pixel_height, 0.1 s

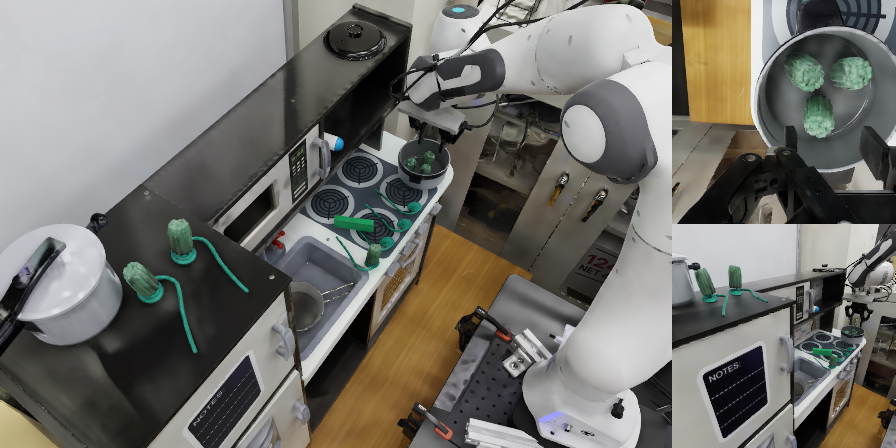R 228 870 869, 0 100 0, -85 0 53, 50. Camera 964, 0 81 59, 100 0 0

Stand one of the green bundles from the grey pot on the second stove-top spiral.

R431147081500500500499
